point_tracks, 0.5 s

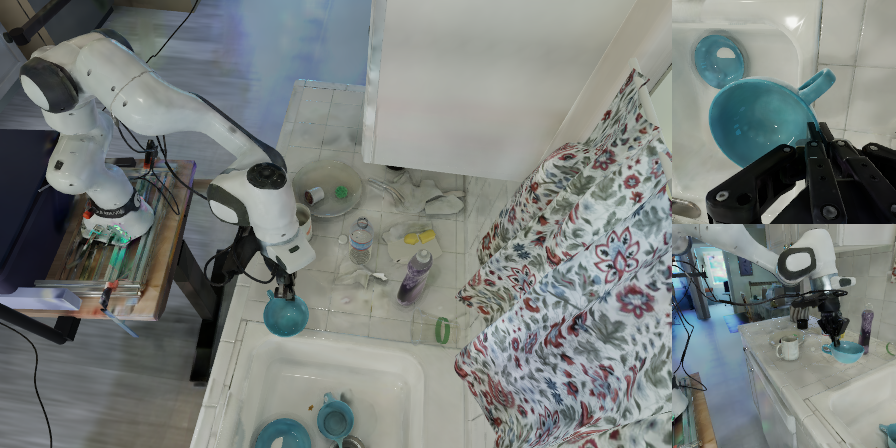R -104 164 1005, 6 73 68, 12 -68 72, 5. Camera 1308, 0 -53 -84
0: (283.1, 260.2, 0.923)
1: (289.3, 299.9, 0.996)
2: (291.3, 291.3, 1.014)

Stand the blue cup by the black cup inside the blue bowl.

0: (281.1, 345.9, 0.836)
1: (285.5, 383.4, 0.907)
2: (287.8, 374.6, 0.922)
